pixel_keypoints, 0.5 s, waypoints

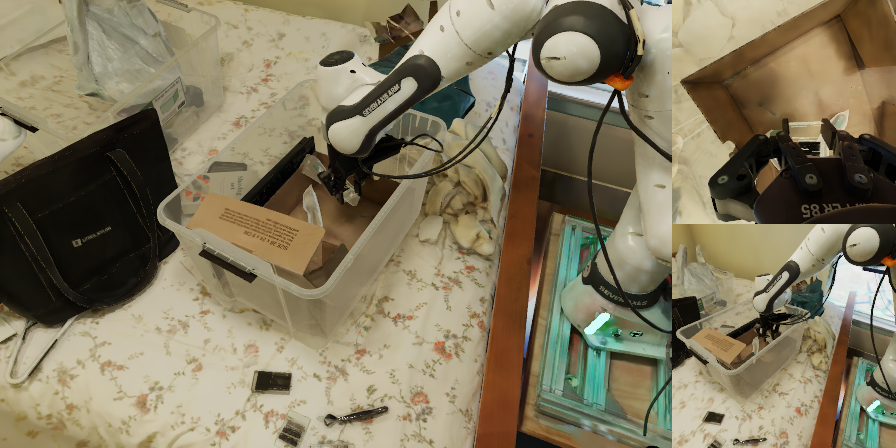R 30 -68 1204, 9 70 71, -85 43 -32, 44. Camera 994, -1 -65 -76

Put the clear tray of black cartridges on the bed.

R485350292497423305488432313
